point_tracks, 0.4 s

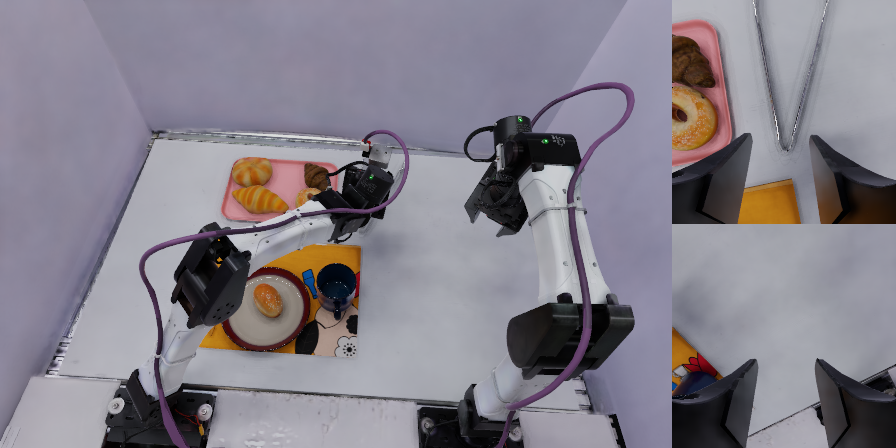R 299 -3 773, 22 27 94, 80 50 -33, 46. L 71 -63 936, 21 -40 90, 96 24 -12, 46. Camera 879, 3 -56 -83
0: (499.5, 203.0, 0.660)
1: (473.3, 214.1, 0.784)
2: (504.8, 231.1, 0.762)
10: (358.1, 216.6, 0.828)
11: (379.6, 200.6, 0.932)
12: (352.5, 194.3, 0.939)

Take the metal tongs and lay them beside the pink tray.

done
